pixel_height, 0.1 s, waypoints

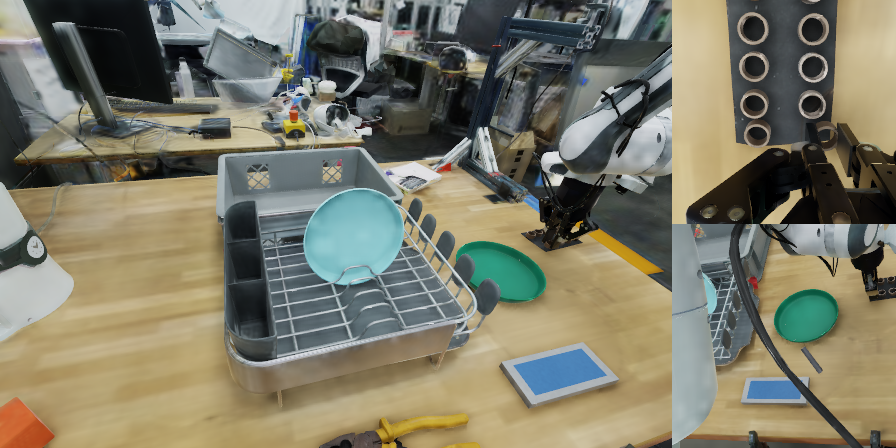R 533 452 602, 1 100 0, 32 0 -95, 18. Camera 480, 3 58 81, 100 -5 0

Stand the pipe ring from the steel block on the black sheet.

R546241022499499501482
